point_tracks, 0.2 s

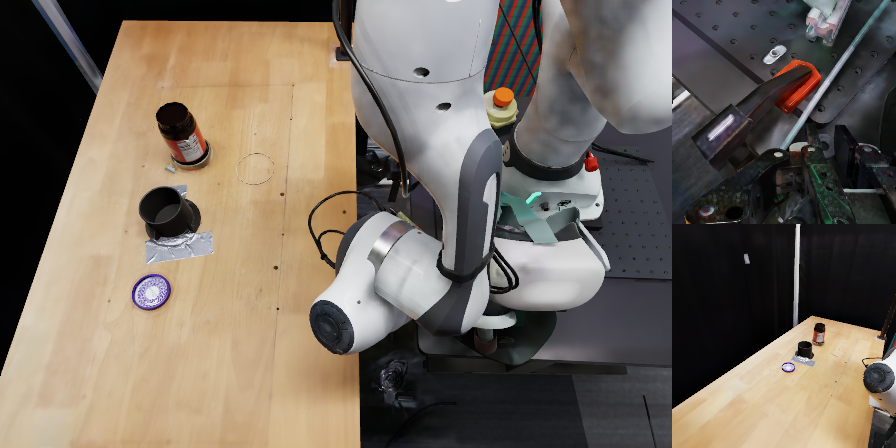R 183 92 792, 55 -9 83, 64 69 -35, 19. Camera 745, 0 -46 -89
0: (408.6, 288.0, 0.693)
1: (428.1, 266.5, 0.799)
2: (443.2, 281.8, 0.786)

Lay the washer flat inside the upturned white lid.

0: (405.1, 286.2, 0.675)
1: (429.3, 268.2, 0.778)
2: (437.2, 276.2, 0.771)
